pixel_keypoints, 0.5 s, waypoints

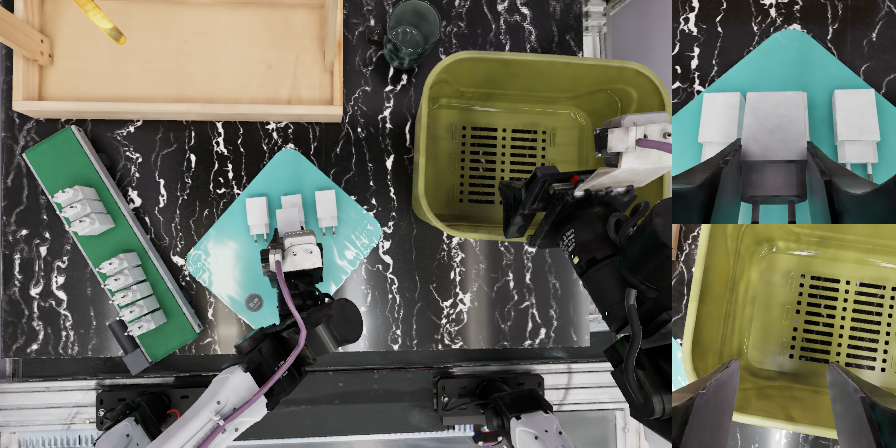R 236 -48 469, -10 -77 63, 99 -10 4, 57. L -76 15 642, -15 -90 40, 99 -12 12, 36. Camera 741, 4 -1 -100

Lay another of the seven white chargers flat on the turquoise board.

R745565500666445500724436500 L495665583499556528472560534
